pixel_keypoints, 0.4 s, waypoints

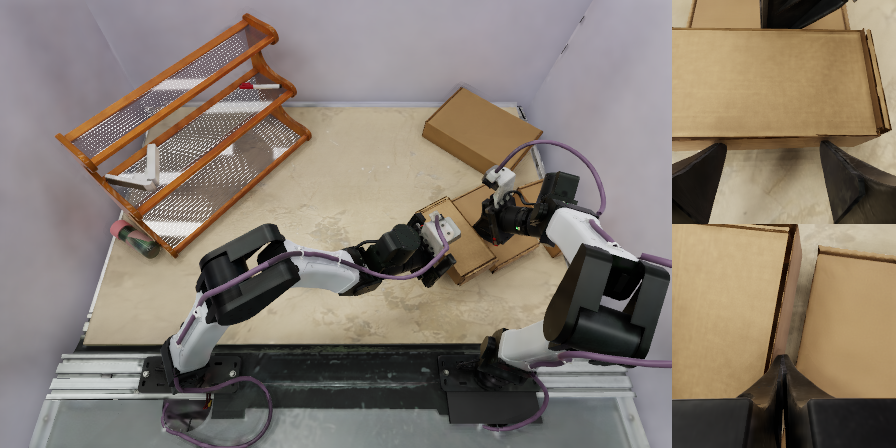R 319 10 892, -56 -13 82, 76 -48 45, 0. L 225 63 871, 82 -21 53, 47 77 -43, 77. Camera 861, 1 -48 -88

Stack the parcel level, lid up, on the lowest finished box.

R694514491639506490645500491 L563554496614558499591511496
